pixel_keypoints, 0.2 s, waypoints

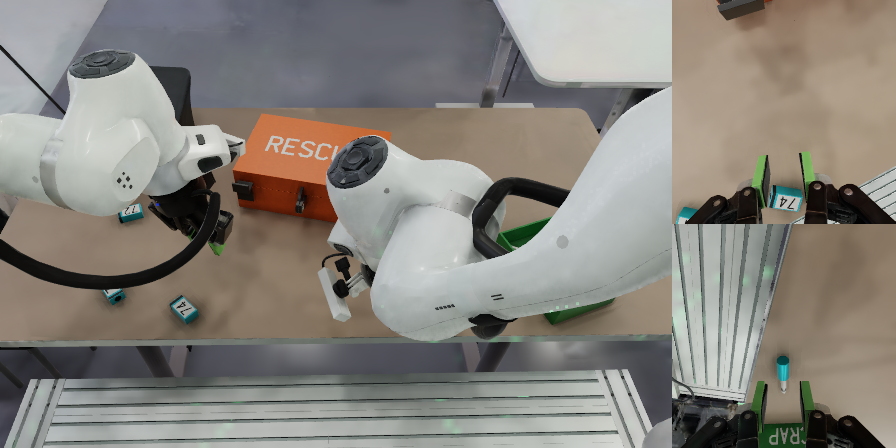R 135 120 775, 34 54 77, -30 -72 63, 28. L -204 30 816, 13 59 80, 92 23 -32, 27. Camera 713, 2 -66 -75

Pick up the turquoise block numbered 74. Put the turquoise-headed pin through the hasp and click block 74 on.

R570561499595636501583600497 L345472488385545496355536490
